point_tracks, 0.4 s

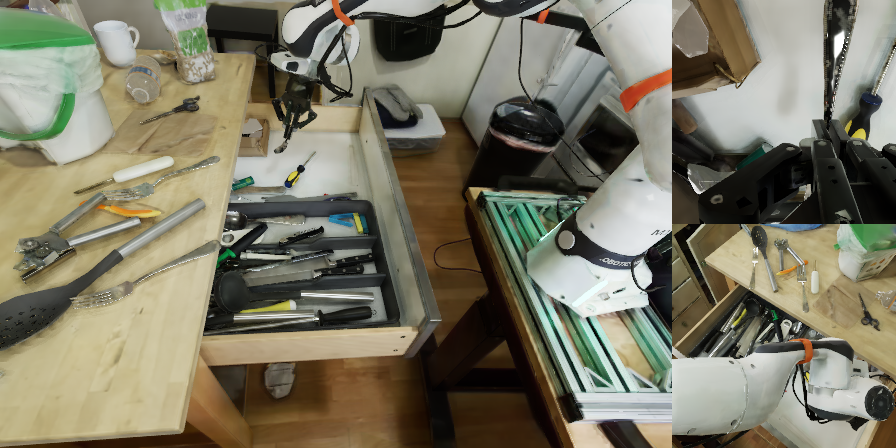R -136 -258 933, -32 79 52, 93 36 3, 4. Camera 457, 7 -65 -75
0: (299.6, 92.4, 0.871)
1: (284.7, 132.8, 0.933)
2: (292.5, 135.8, 0.934)

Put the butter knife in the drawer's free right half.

0: (296.3, 108.7, 0.917)
1: (280.8, 145.8, 0.975)
2: (287.0, 148.5, 0.977)
